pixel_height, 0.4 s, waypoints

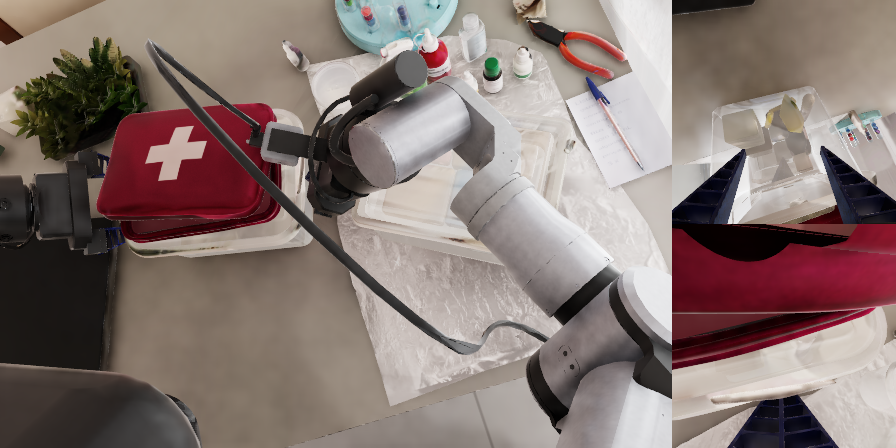R -254 792 290, -68 72 14, 18 -2 98, 0. L -500 792 277, 68 70 21, -7 -23 97, 75. Camera 867, -26 93 26, 96 27 0

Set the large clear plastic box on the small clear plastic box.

R292175096501498505500 L149195092501502496501
